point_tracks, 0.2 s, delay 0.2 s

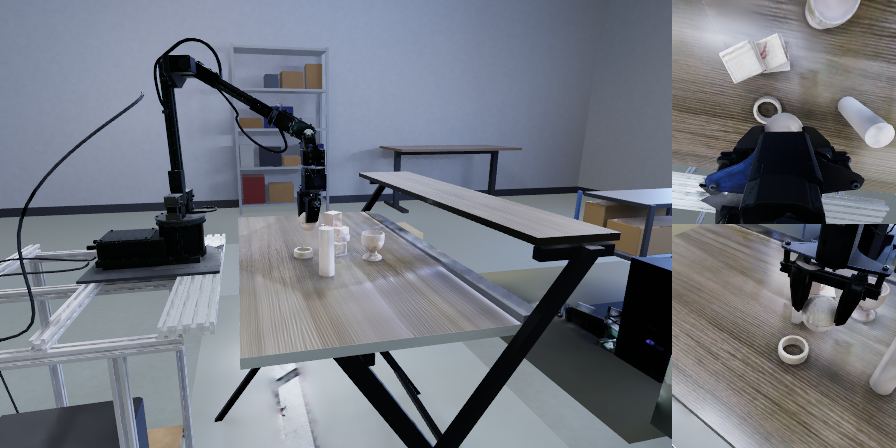R -58 -21 850, -2 97 23, 40 22 -89, 40. Camera 283, 0 -97 -24
0: (308.2, 155.9, 0.823)
1: (303.4, 211.4, 0.877)
2: (313.1, 217.0, 0.823)

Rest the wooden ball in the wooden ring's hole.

0: (301.4, 170.3, 0.845)
1: (300.2, 225.8, 0.880)
2: (304.0, 227.7, 0.863)
